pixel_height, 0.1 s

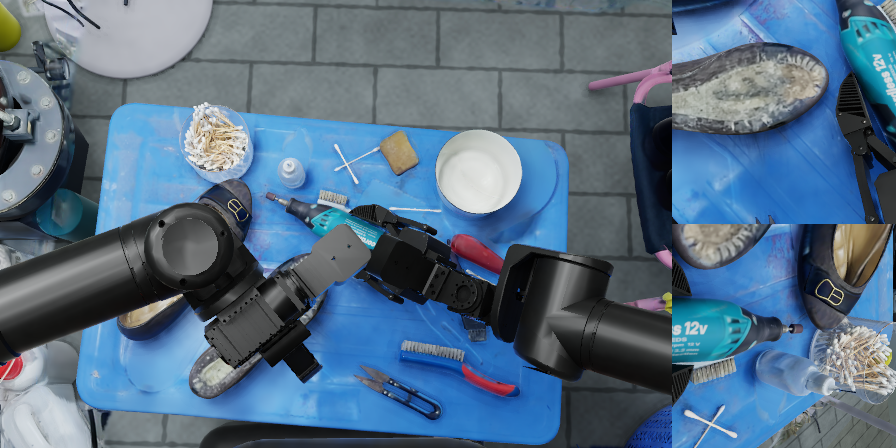R 21 1065 175, -64 63 44, 43 -18 89, 45. L -71 982 47, 0 100 0, 64 0 -77, 94. Camera 1089, 0 98 17, 100 0 0

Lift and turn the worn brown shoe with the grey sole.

R356235029500500500455 L276327107500500500500
